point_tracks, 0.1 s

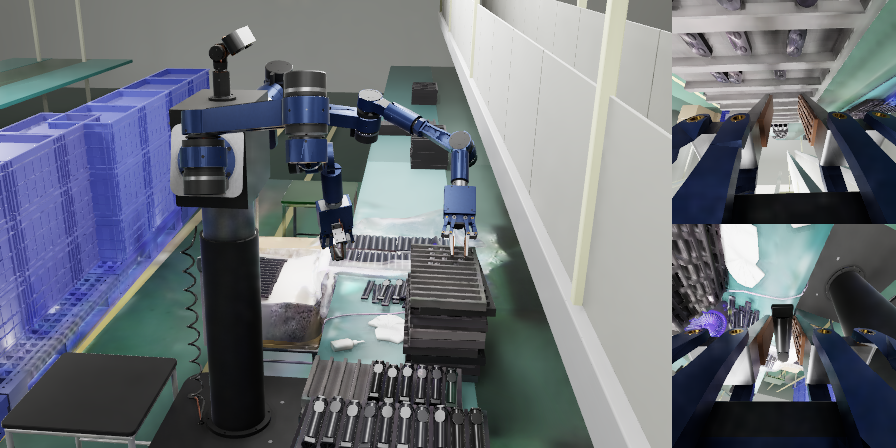R 5 74 1842, 6 69 72, -97 21 -12, 20. L 313 71 1828, -8 91 -42, 99 4 -11, 26. Camera 928, 0 -94 -34
0: (335.2, 220.5, 1.755)
1: (345.6, 251.3, 1.844)
2: (330.4, 254.7, 1.839)
10: (459.4, 209.5, 1.878)
11: (468.2, 252.2, 1.826)
12: (449.8, 251.4, 1.831)

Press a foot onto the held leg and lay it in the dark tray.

0: (335.2, 220.6, 1.755)
1: (341.8, 252.2, 1.843)
2: (334.2, 253.9, 1.840)
10: (457.3, 215.2, 1.887)
11: (465.9, 257.9, 1.834)
12: (447.2, 257.0, 1.840)
